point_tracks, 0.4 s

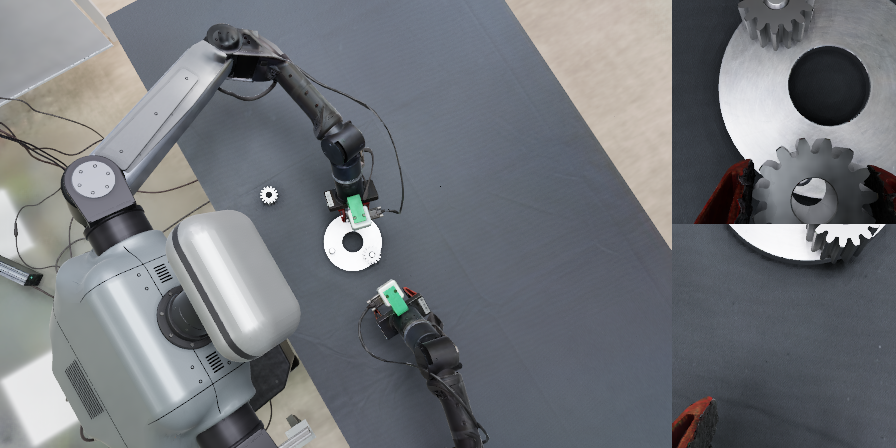R 123 171 1139, -27 -32 91, 84 -53 6, 70. L 41 -21 1173, 12 58 81, -96 27 -5, 42. Camera 1231, 0 -11 -99
0: (413.9, 329.5, 1.030)
1: (374.8, 312.9, 1.136)
2: (408.9, 290.8, 1.141)
10: (348.9, 180.6, 1.076)
11: (341.1, 218.4, 1.171)
12: (367.4, 211.1, 1.174)

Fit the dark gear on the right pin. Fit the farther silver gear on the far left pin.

0: (413.9, 329.6, 1.030)
1: (374.8, 313.0, 1.136)
2: (409.0, 290.9, 1.141)
10: (349.6, 181.6, 1.077)
11: (350.8, 216.6, 1.173)
12: (359.3, 214.3, 1.174)
